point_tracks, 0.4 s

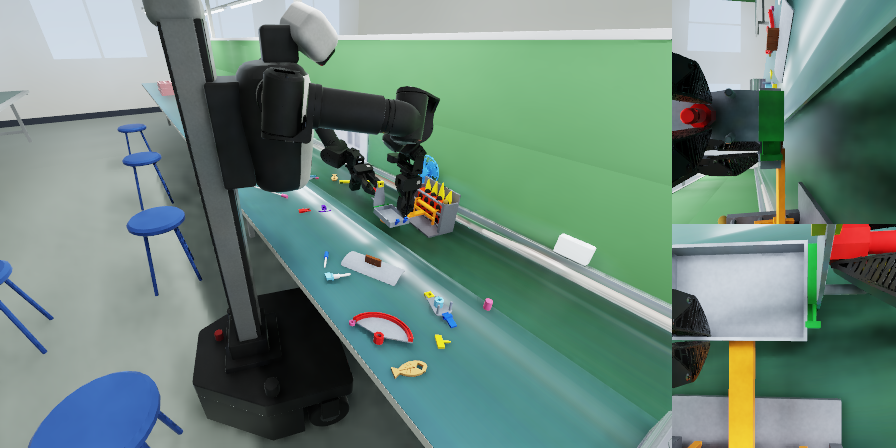R 263 -35 1186, 0 86 52, 92 -20 33, 3. L 167 -127 1234, 38 68 -63, 92 -22 32, 20. Camera 647, 0 -86 -51
0: (407.9, 186.2, 1.124)
1: (401.6, 215.4, 1.182)
2: (406.7, 214.2, 1.190)
10: (364.6, 174.9, 1.309)
11: (381.9, 191.5, 1.240)
12: (373.2, 193.3, 1.228)

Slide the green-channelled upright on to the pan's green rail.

0: (407.9, 186.2, 1.124)
1: (402.0, 215.3, 1.183)
2: (406.4, 214.3, 1.190)
10: (366.2, 174.6, 1.312)
11: (382.3, 191.4, 1.241)
12: (376.5, 192.7, 1.232)
